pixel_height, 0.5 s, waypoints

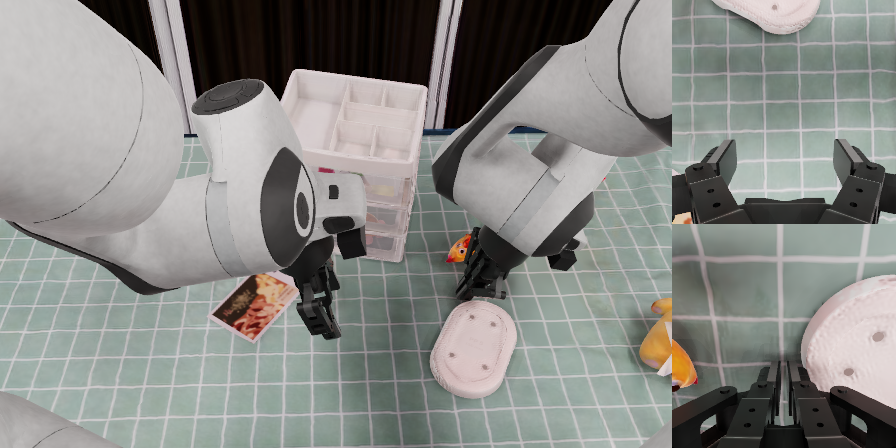R 208 768 599, -29 95 4, 3 5 -100, 6. L -1 647 476, 29 96 -1, 2 -1 -100, 66. Camera 795, 1 72 69, 100 -1 0

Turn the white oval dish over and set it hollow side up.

R462308029499488500529 L368325109501500501501
